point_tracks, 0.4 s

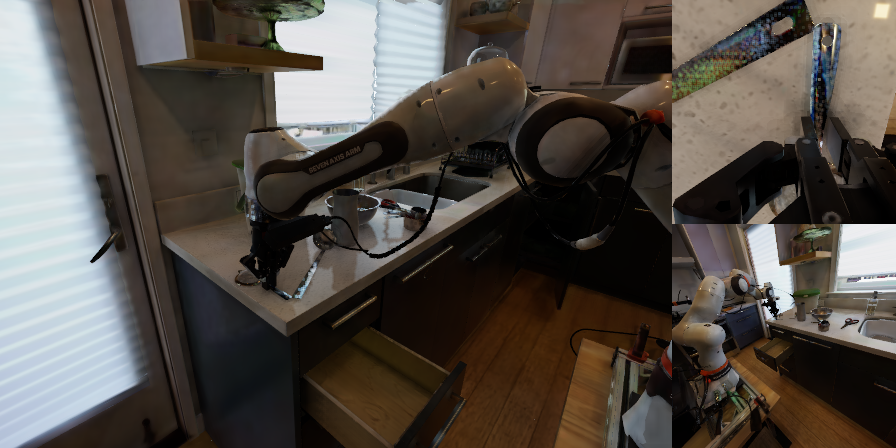R -154 135 752, -7 91 42, -66 27 -70, 16. Camera 417, 1 -93 -36
0: (268.1, 235.9, 0.702)
1: (275.4, 279.2, 0.764)
2: (262.8, 285.3, 0.739)

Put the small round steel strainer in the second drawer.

0: (265.0, 215.5, 0.687)
1: (269.1, 262.6, 0.744)
2: (262.0, 265.7, 0.730)
